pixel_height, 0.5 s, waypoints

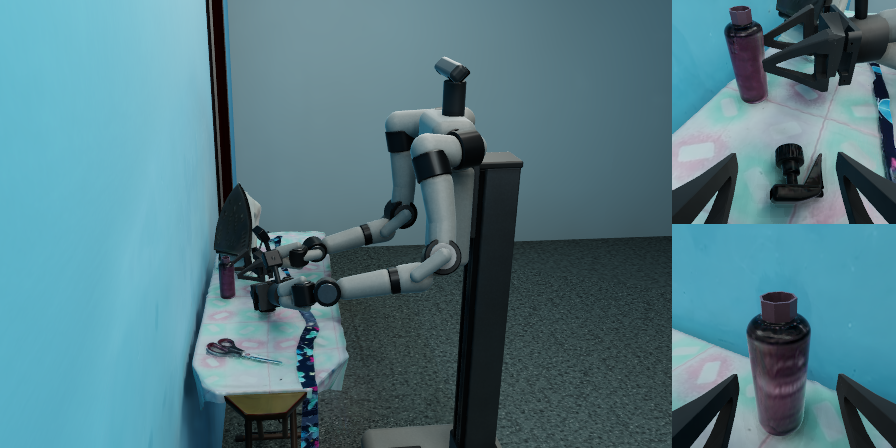R -281 792 1783, -84 8 -54, -55 0 84, 66. L -187 790 1646, -46 33 83, 87 0 48, 66. Camera 861, 0 34 94, 100 0 0

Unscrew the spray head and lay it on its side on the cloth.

R252262087500499499502 L269280114499500498501
